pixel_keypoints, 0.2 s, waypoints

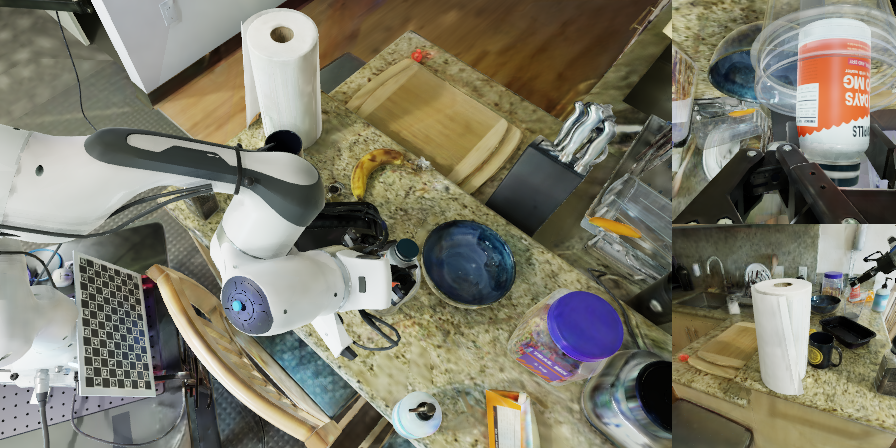R 110 56 763, 60 -9 79, -59 -72 36, 50. Camera 887, 2 -46 -89

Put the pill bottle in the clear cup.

R521576517572580516552543510
